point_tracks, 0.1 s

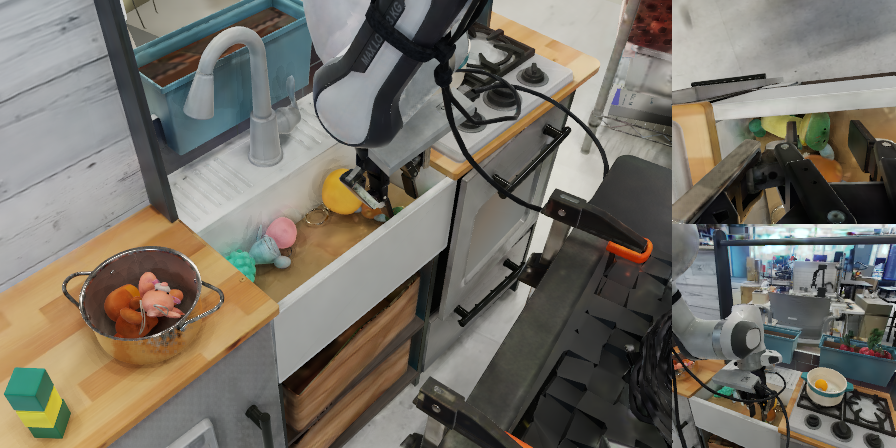R 87 -33 977, 28 65 70, -76 60 -26, 42. Camera 823, 0 -69 -72
0: (378.9, 135.1, 0.893)
1: (415.7, 186.8, 0.985)
2: (382.7, 213.3, 0.969)

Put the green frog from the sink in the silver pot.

0: (376.6, 147.0, 0.917)
1: (410.6, 195.5, 1.012)
2: (379.2, 221.3, 0.996)
